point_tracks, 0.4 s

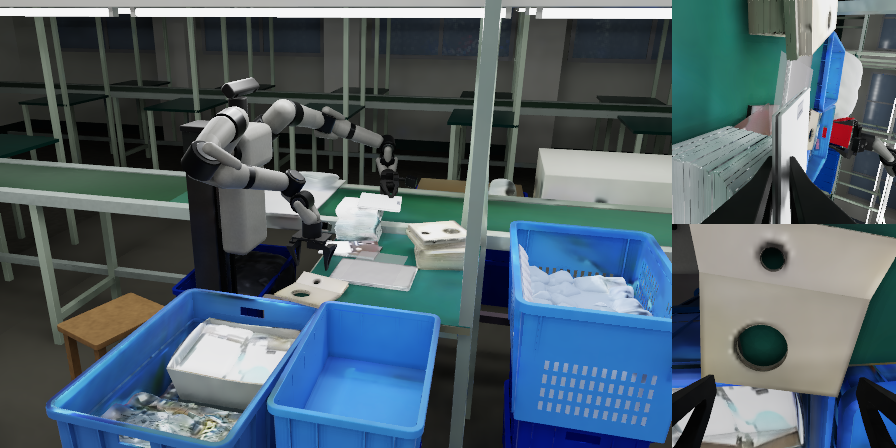R -70 118 1735, -1 95 32, 93 12 -33, 89. L 207 -100 2227, 3 70 -71, 0 -71 -70, 10. Camera 812, 0 -94 -34
0: (311.9, 225.5, 1.696)
1: (295.1, 261.5, 1.753)
2: (329.3, 266.9, 1.716)
10: (388.1, 176.8, 2.312)
11: (391.4, 194.5, 2.216)
12: (390.8, 200.3, 2.237)

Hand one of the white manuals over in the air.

0: (311.5, 225.6, 1.698)
1: (294.8, 261.5, 1.755)
2: (328.9, 266.9, 1.719)
10: (388.3, 165.7, 2.289)
11: (391.5, 184.2, 2.197)
12: (391.1, 188.2, 2.211)
